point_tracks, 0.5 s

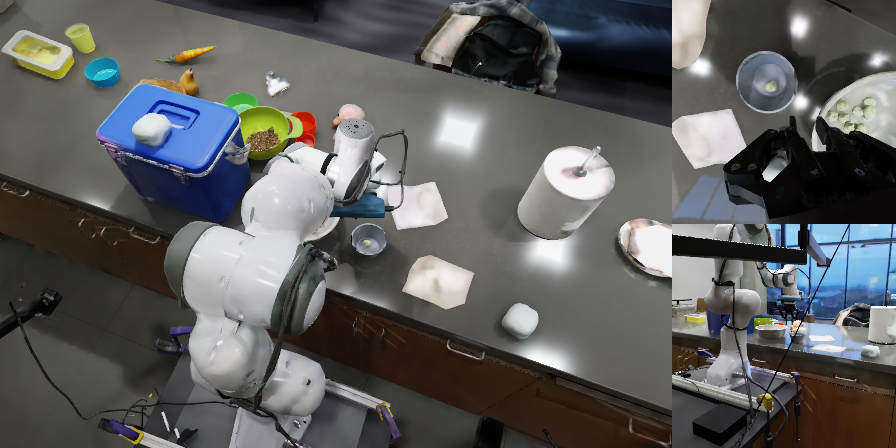R 36 -27 1213, -1 49 87, -100 -3 0, 33. Camera 1141, 0 -52 -86
0: (351.2, 188.8, 1.109)
1: (359.2, 214.1, 1.213)
2: (339.3, 213.6, 1.213)

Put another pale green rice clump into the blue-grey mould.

0: (297.0, 182.0, 1.122)
1: (308.6, 212.6, 1.218)
2: (292.1, 204.2, 1.232)
